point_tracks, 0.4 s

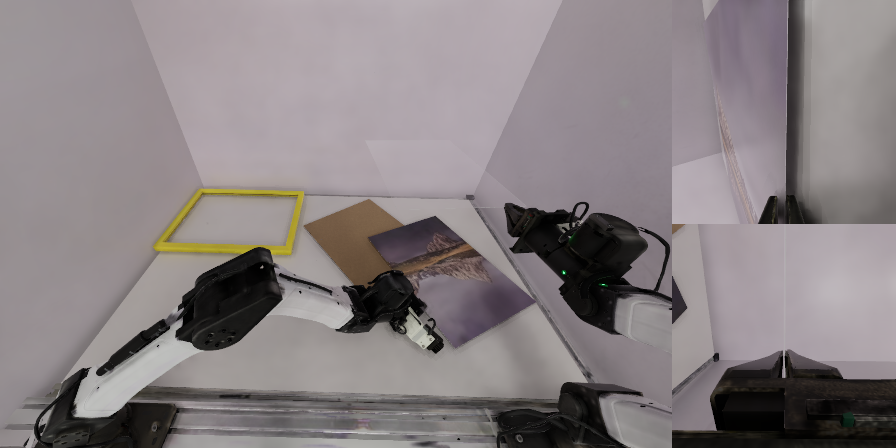R 391 -35 554, -10 -63 77, 2 -77 -64, 1. L 222 213 642, 79 15 59, -47 78 42, 5. Camera 590, 1 -76 -66
0: (552.1, 245.9, 0.462)
1: (508.6, 212.1, 0.561)
2: (513.1, 204.4, 0.547)
10: (391.3, 308.5, 0.571)
11: (418.7, 309.4, 0.647)
12: (424.7, 303.1, 0.637)

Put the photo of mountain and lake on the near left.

0: (552.1, 245.8, 0.462)
1: (508.7, 211.8, 0.560)
2: (513.0, 204.5, 0.548)
10: (392.5, 306.3, 0.565)
11: (421.2, 306.2, 0.640)
12: (425.9, 301.2, 0.631)
